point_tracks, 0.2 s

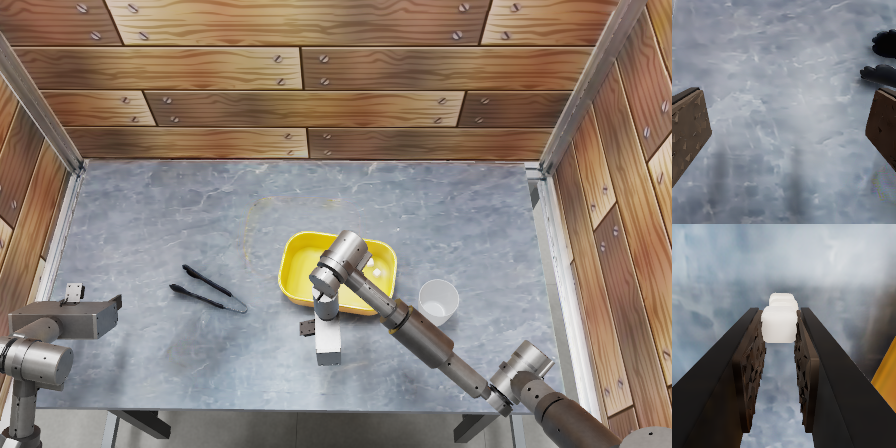R -14 237 1172, 2 49 87, -4 -87 49, 14. L -466 152 1114, 3 -12 99, 100 0 -3, 78. Camera 1188, -1 -49 -87
0: (327.6, 319.9, 1.067)
1: (329.6, 348.6, 1.163)
2: (329.0, 332.5, 1.180)
10: (64.9, 319.8, 0.995)
11: (120.5, 302.4, 1.113)
12: (70.5, 302.2, 1.115)

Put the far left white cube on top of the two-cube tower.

0: (327.6, 320.4, 1.070)
1: (329.8, 353.5, 1.161)
2: (328.8, 328.3, 1.187)
10: (63.8, 320.2, 0.996)
11: (119.4, 302.8, 1.114)
12: (69.4, 302.6, 1.116)
